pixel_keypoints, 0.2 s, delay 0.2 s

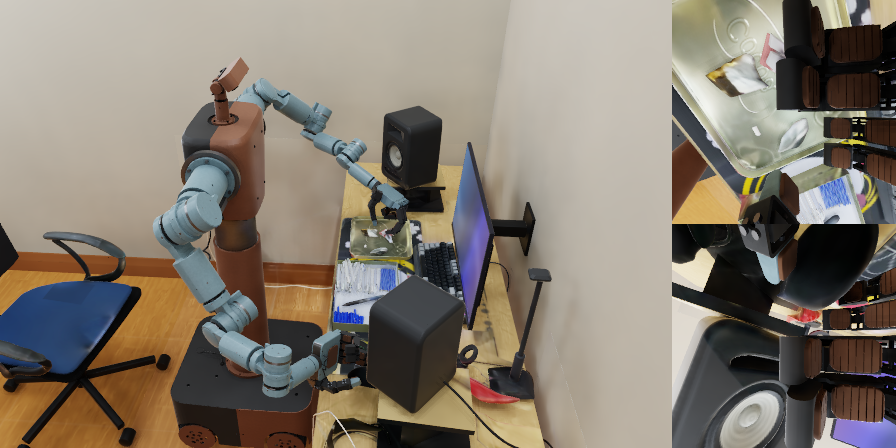R 75 395 1557, 85 35 -39, -52 56 -65, 46, tips -67 -71 108, -88 -141 119, -55 -130 112, -14 -82 63, 5 -92 53. L 162 11 2073, -47 83 30, 88 47 7, 40, tips -73 76 106, -77 126 112, -53 137 111, -12 82 60, 8 92 54. Camera 1272, 0 -83 -56

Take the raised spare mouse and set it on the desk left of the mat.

R480684503523701502513725505t500500500m500500500r500500500l500500499 L562463501553513501536499501t500501499i500499500m500499500r500500500l500500500
